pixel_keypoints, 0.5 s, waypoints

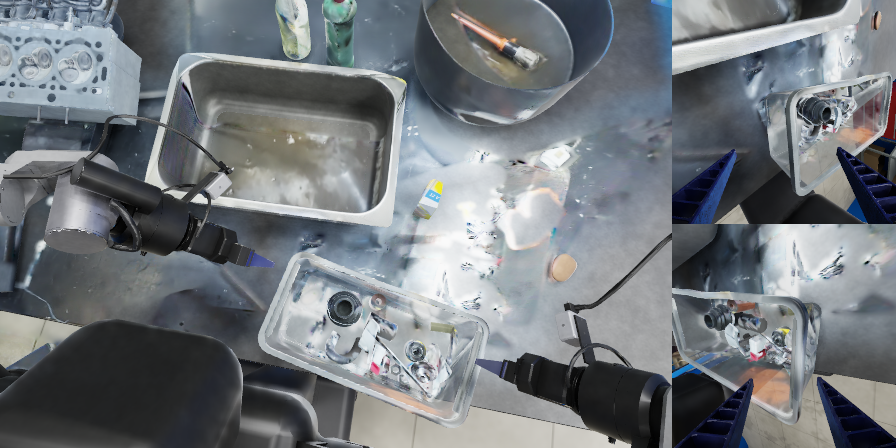R 262 236 660, -48 0 88, 81 39 44, 65. L -149 56 708, 63 27 73, 71 18 -68, 103. Camera 874, -2 -24 -97

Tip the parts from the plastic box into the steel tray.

R727752500639702499673720502 L382555495459598485418574491
